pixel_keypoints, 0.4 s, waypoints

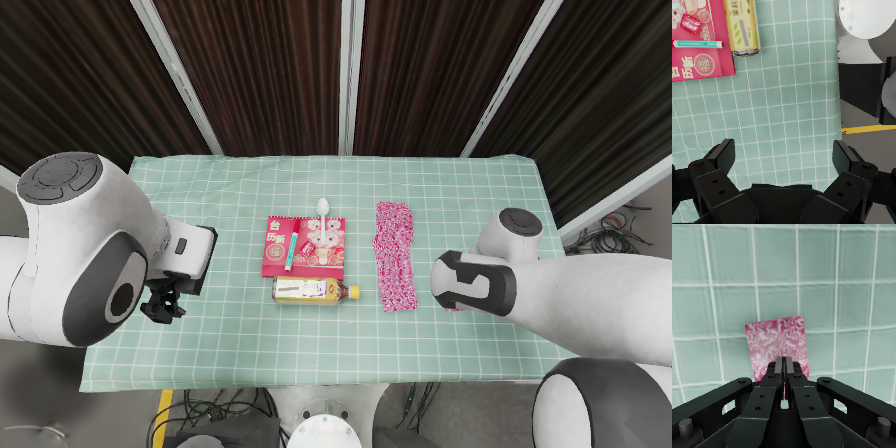R 310 175 872, 1 55 84, -5 83 -55, 1. L -254 105 616, -2 46 89, -13 88 -45, 85. Camera 898, -1 -42 -91

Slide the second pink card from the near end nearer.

R645570458627599461628607465
